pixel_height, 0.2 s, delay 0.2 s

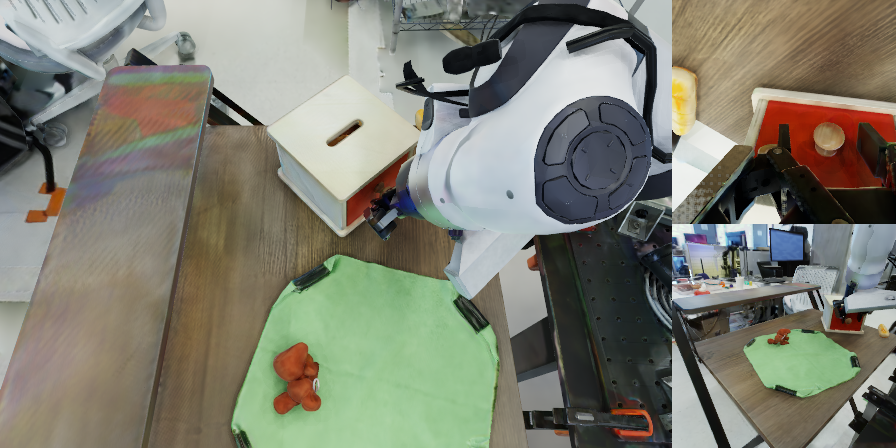R 71 493 294, -20 86 46, -73 18 -66, 52. Camera 562, -1 89 45, 100 1 0

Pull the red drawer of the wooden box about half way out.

R389195059497499501496
